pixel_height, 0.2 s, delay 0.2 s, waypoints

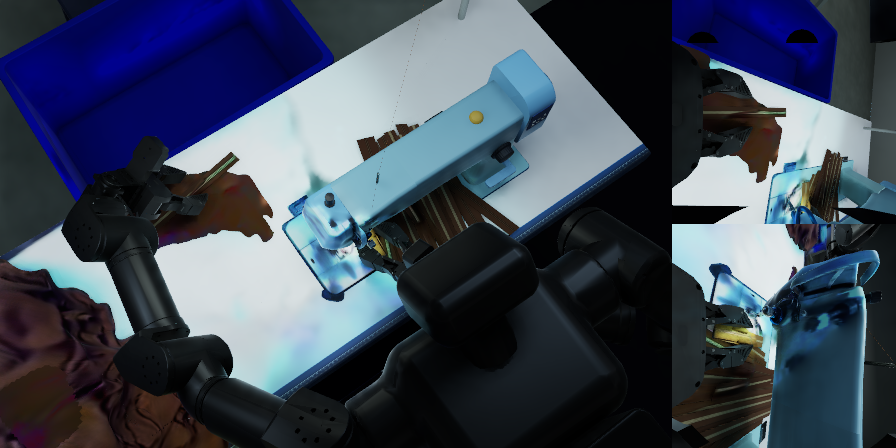R 62 1504 496, -61 46 64, 72 0 69, 35. L -281 1501 592, 41 82 40, 70 0 -72, 58. Camera 1531, 0 95 33, 100 0 0

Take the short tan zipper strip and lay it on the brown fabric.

R394255081500467501490 L191193085508506492501
